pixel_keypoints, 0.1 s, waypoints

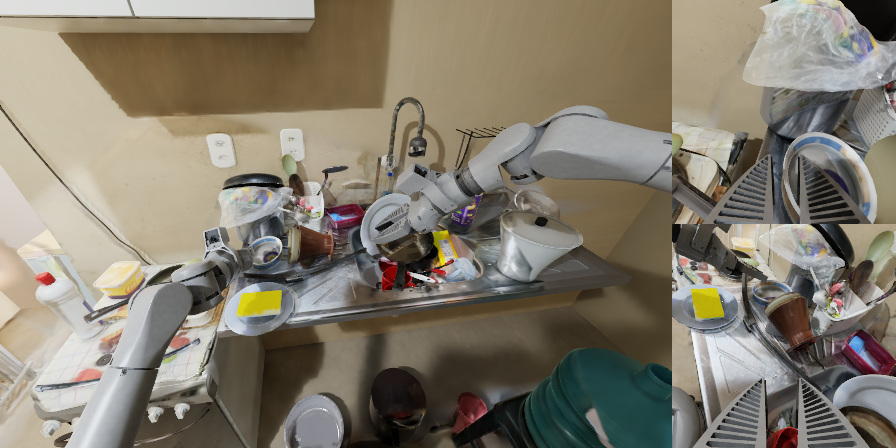R 114 24 645, -57 42 71, 29 -70 65, 35. L -292 87 784, -12 -7 99, 95 -30 9, 28. Base. Camera 568, -1 -83 -55

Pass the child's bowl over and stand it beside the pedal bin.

R579483500541527495545502504 L392553430414534441396543440 B500500500
